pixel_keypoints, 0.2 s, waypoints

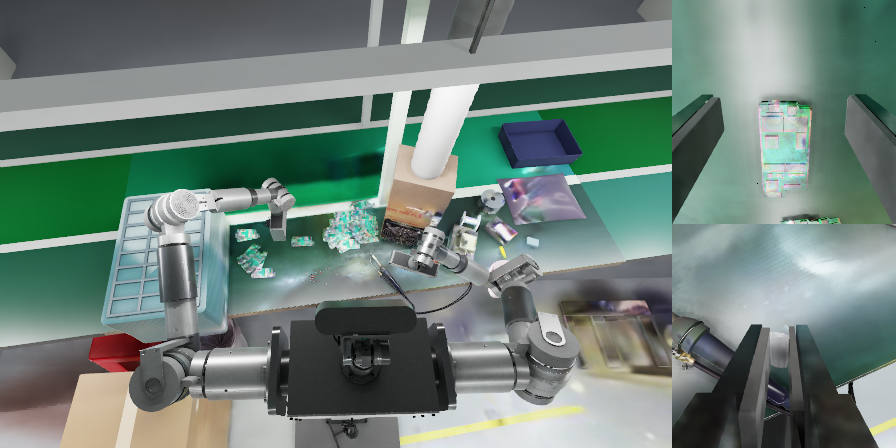R 258 150 1278, 6 16 98, 95 30 -10, 7. L -202 32 1368, 1 49 87, -3 -87 49, 47. Camera 1295, 0 -49 -87

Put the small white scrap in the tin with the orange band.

R601548517590548515594547518 L443488500448503498447522502
